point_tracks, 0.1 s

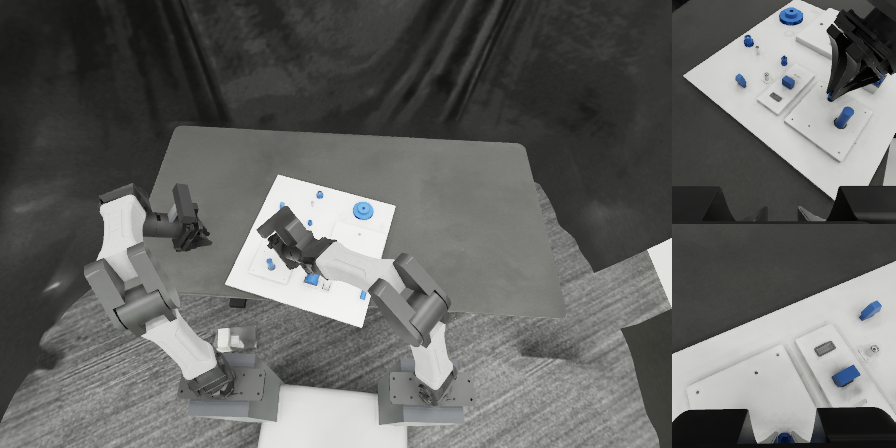R -133 88 1010, -52 -6 85, 68 -64 37, 10. L -335 38 954, 70 8 71, 37 81 -45, 26. Camera 961, 1 -49 -87
0: (307.5, 262.8, 0.908)
1: (283.4, 259.8, 1.005)
2: (291.3, 252.5, 1.016)
10: (157.6, 236.4, 0.869)
11: (208.0, 246.3, 0.944)
12: (204.3, 231.6, 0.965)

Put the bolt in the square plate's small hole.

0: (308.3, 263.7, 0.907)
1: (285.5, 259.7, 1.006)
2: (290.8, 254.8, 1.013)
10: (157.7, 236.4, 0.869)
11: (208.1, 246.2, 0.944)
12: (204.4, 231.7, 0.964)
